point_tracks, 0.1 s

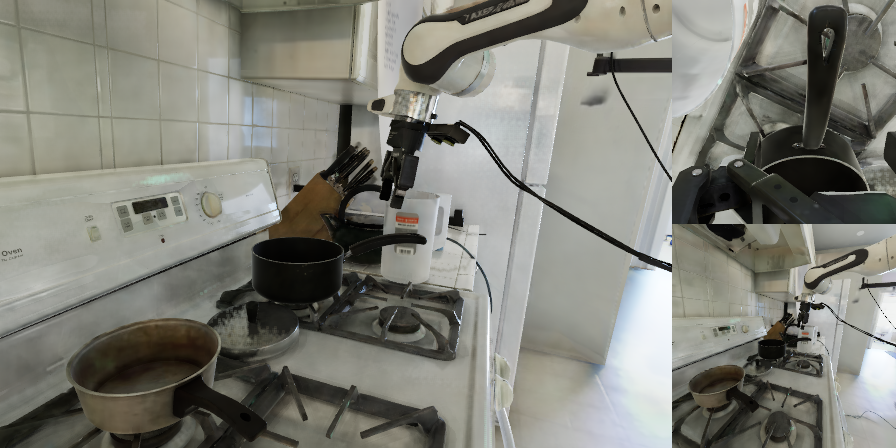R 107 -40 796, -22 95 21, 13 24 -96, 87. Camera 339, 7 -97 -23
0: (404.0, 145.5, 0.771)
1: (382.4, 199.7, 0.847)
2: (396.3, 209.8, 0.744)

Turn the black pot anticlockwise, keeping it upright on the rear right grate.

0: (403.6, 146.5, 0.772)
1: (381.9, 200.4, 0.848)
2: (395.6, 210.6, 0.746)
